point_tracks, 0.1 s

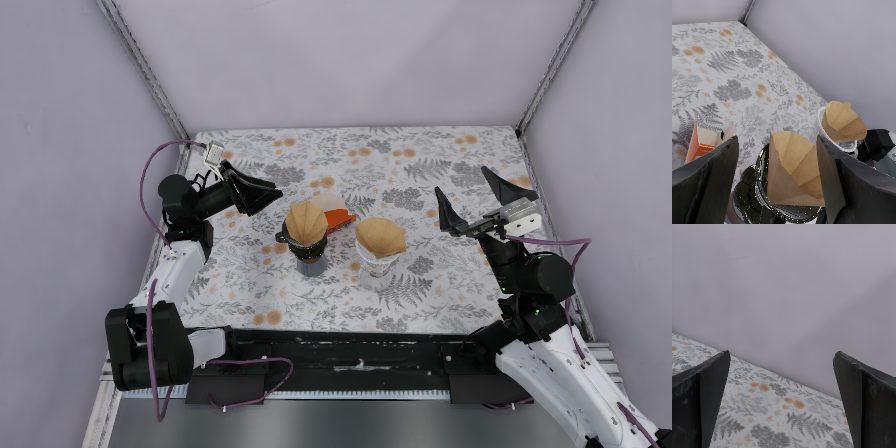R 227 -70 649, -41 -91 3, 91 -41 -5, 86. L -140 -80 806, 86 -48 17, 37 36 -85, 60. Camera 947, -4 -50 -86
0: (493.4, 246.2, 0.645)
1: (436.9, 196.5, 0.652)
2: (492.8, 171.5, 0.646)
10: (221.9, 213.2, 0.785)
11: (276.2, 192.7, 0.771)
12: (268.1, 182.4, 0.840)

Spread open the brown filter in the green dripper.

0: (493.9, 247.5, 0.644)
1: (437.3, 197.8, 0.648)
2: (492.9, 172.7, 0.646)
10: (212.8, 209.7, 0.768)
11: (269.6, 191.4, 0.742)
12: (260.0, 177.1, 0.833)
